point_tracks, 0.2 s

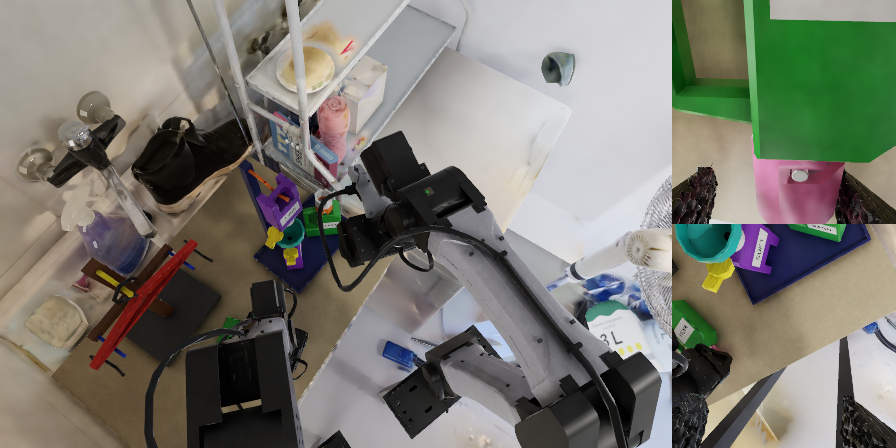R 42 34 698, -32 26 91, 89 -23 38, 66. L -98 268 856, 1 43 90, 32 -86 40, 58. Camera 987, 0 -39 -92
0: (396.0, 225.9, 0.589)
1: (338.2, 252.0, 0.681)
2: (385.3, 238.6, 0.715)
10: (278.2, 350.3, 0.748)
11: (293.4, 341.3, 0.872)
12: (278.8, 380.6, 0.841)

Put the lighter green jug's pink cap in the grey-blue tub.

0: (404.4, 214.7, 0.595)
1: (348.2, 260.4, 0.673)
2: (386.2, 236.6, 0.718)
10: (276.9, 347.5, 0.751)
11: (288.1, 346.8, 0.868)
12: (281.5, 364.7, 0.854)
